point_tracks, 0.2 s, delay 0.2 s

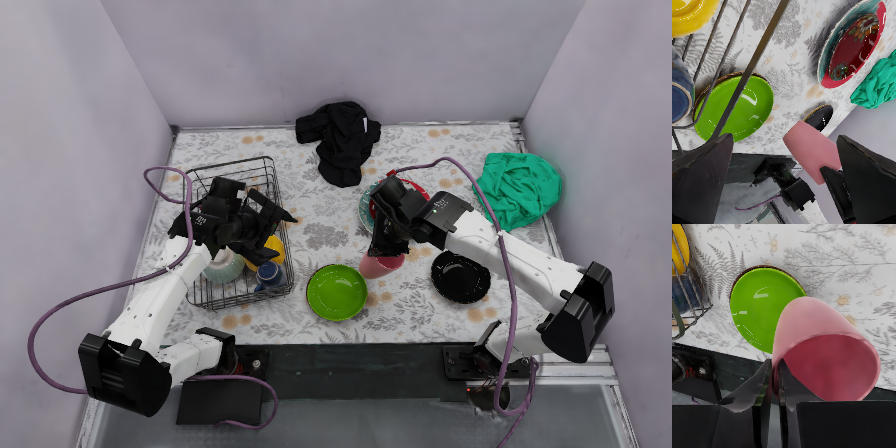R 81 57 856, -32 14 94, 94 18 30, 5. L -122 26 881, 38 0 92, 48 -85 -20, 84. Camera 960, -3 -51 -86
0: (398.6, 245.2, 0.744)
1: (367.7, 248.9, 0.852)
2: (377.9, 250.7, 0.860)
10: (251.1, 236.9, 0.770)
11: (292.7, 215.7, 0.871)
12: (271.6, 254.7, 0.891)

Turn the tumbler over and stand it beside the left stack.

0: (391.8, 260.4, 0.760)
1: (380.9, 266.6, 0.878)
2: (389.9, 266.5, 0.878)
10: (257.6, 236.4, 0.765)
11: (283.5, 227.9, 0.890)
12: (256.7, 265.3, 0.873)
